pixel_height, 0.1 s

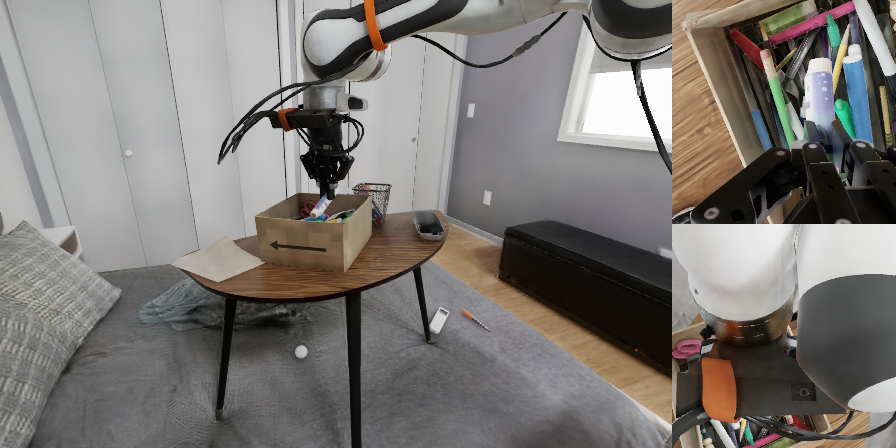R -24 162 728, 0 100 -1, -80 0 59, 15. Camera 298, -1 30 95, 100 3 0

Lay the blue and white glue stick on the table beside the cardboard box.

R344179166490499509485
